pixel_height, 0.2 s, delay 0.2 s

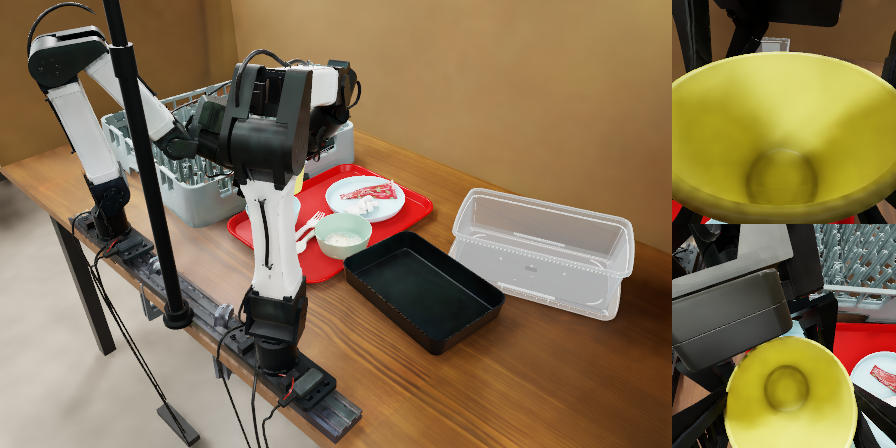R -96 511 941, -49 74 46, 69 1 73, 76. L -102 560 944, 91 27 -32, -33 -1 -94, 93. Camera 711, 0 58 82, 100 0 0

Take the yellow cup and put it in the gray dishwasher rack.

R287159200500500500496 L286179152500500500486
